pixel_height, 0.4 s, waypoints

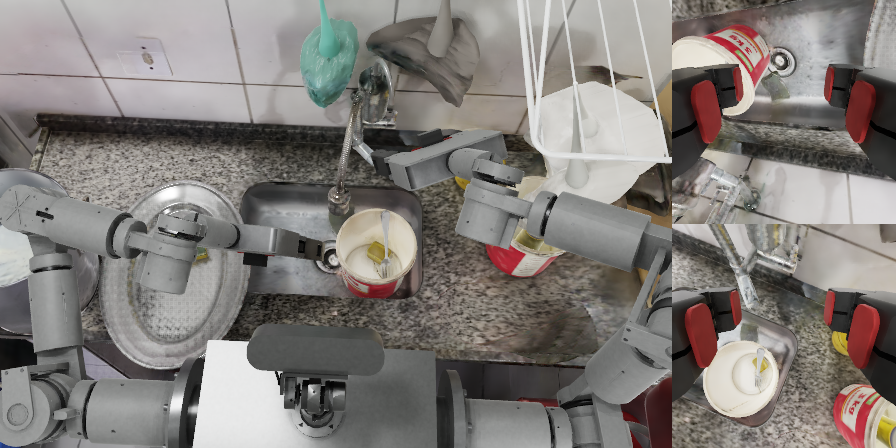R 150 1081 690, -16 80 59, 94 -6 33, 106. L -99 1223 530, 29 91 31, -94 22 25, 106. Camera 1334, 0 90 43, 100 0 0

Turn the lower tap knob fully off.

done
